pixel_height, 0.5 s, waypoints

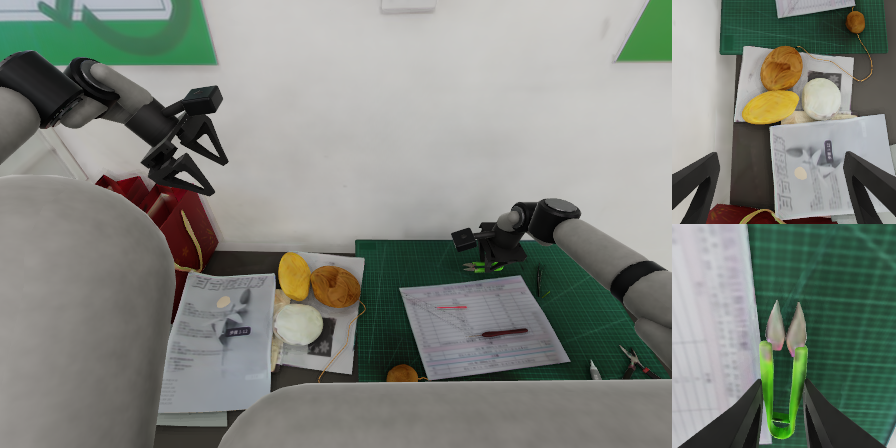R 345 629 480, -6 100 2, -6 -2 100, 25. L -205 327 440, 57 82 -2, -3 0 -100, 79. Base. Camera 678, -1 71 70, 100 2 0

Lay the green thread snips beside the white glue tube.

R518297056501568506494 L214174351500500500499 B500500500
